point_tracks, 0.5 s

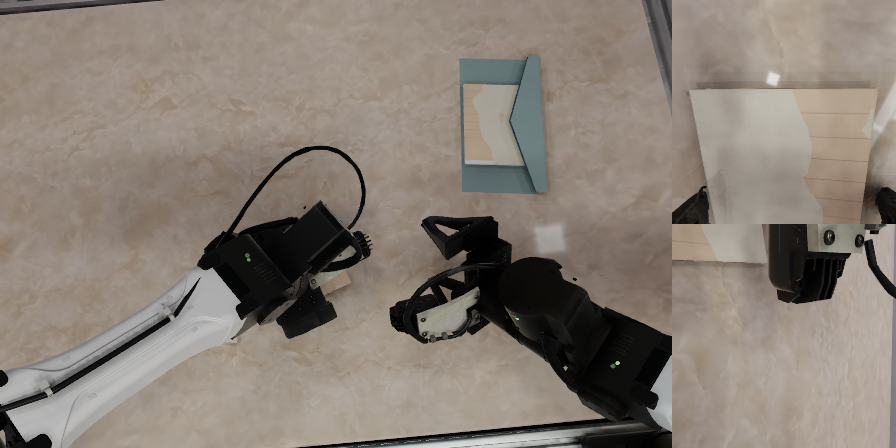R 122 38 657, -56 -41 72, -16 -80 -58, 90. L -51 72 738, 11 6 99, 41 90 -10, 95. Camera 752, -2 -25 -97
0: (513.7, 305.8, 0.571)
1: (437.6, 287.9, 0.689)
2: (432.8, 219.1, 0.625)
10: (280.5, 279.6, 0.619)
11: (315.9, 314.2, 0.732)
12: (282.2, 238.3, 0.744)

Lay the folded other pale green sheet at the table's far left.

0: (513.8, 305.9, 0.571)
1: (437.7, 288.0, 0.689)
2: (432.8, 219.3, 0.625)
10: (270.3, 254.5, 0.630)
11: (308.8, 299.4, 0.737)
12: (275.7, 225.0, 0.758)
